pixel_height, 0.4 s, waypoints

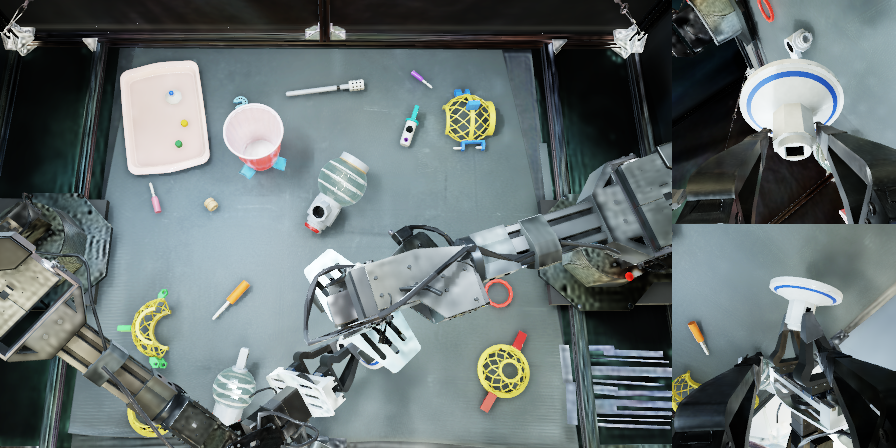R 26 704 65, -1 100 -1, 65 0 -76, 42. L 24 805 42, 71 41 57, -55 83 9, 31. Camera 934, 1 96 27, 100 -1 0

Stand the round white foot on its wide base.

R352324229500501500499 L348352106494524547469
